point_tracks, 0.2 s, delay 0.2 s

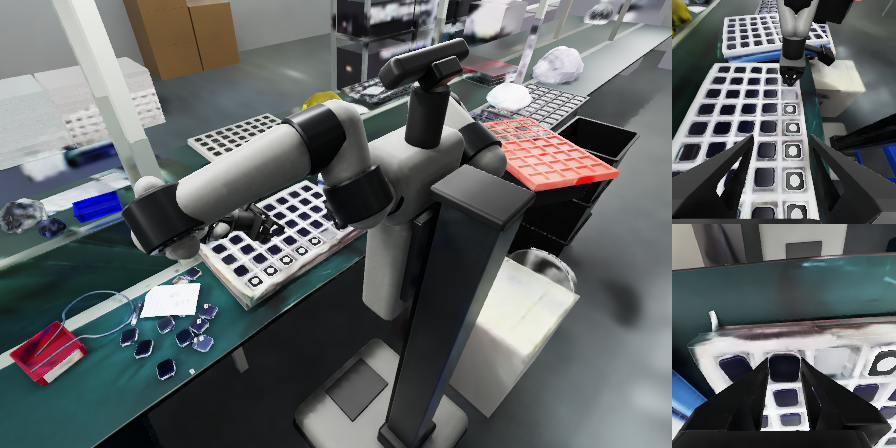R 21 3 1137, 0 77 63, -77 41 -49, 37. L -171 -3 943, 60 6 80, 69 47 -56, 67. Camera 791, 0 -77 -64
0: (342.8, 194.7, 1.061)
1: (348.9, 221.3, 1.151)
2: (335.8, 228.4, 1.123)
10: (237.1, 219.9, 0.848)
11: (283.0, 230.6, 0.919)
12: (264.5, 215.8, 0.968)

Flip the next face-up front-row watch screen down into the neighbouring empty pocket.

0: (347.6, 179.7, 1.045)
1: (341.0, 213.5, 1.109)
2: (336.5, 214.5, 1.096)
10: (235.2, 222.3, 0.849)
11: (283.7, 227.0, 0.914)
12: (264.8, 212.1, 0.963)
